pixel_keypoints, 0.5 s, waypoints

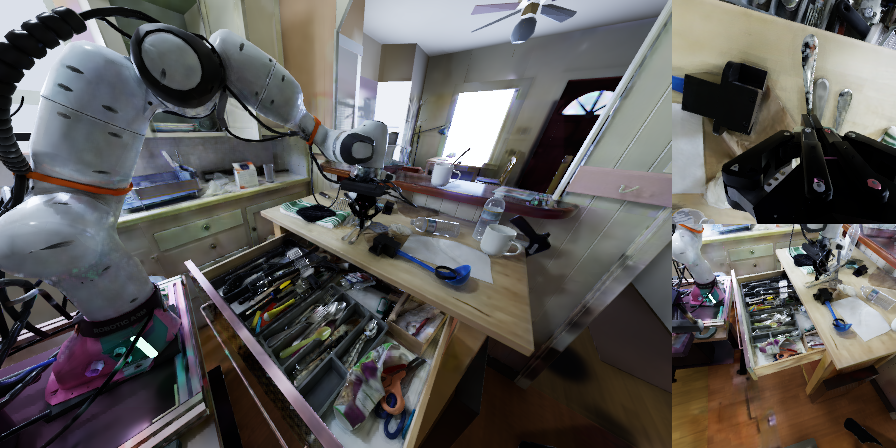R 100 4 723, -6 91 42, -89 -24 40, 5. Camera 405, 3 -89 -46

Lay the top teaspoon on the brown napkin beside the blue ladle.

R532462563530506557527504551
